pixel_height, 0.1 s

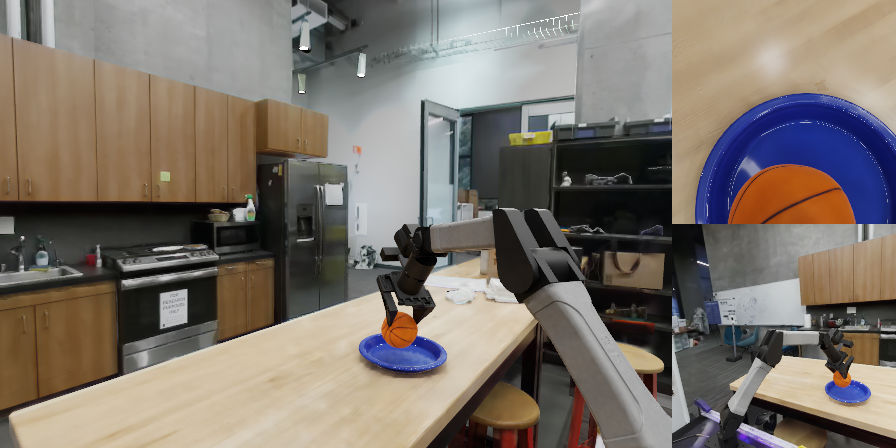R 169 302 850, -20 79 58, 95 2 31, 66. Camera 406, 0 7 100, 100 -2 0

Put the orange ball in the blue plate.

R403322100506500500485
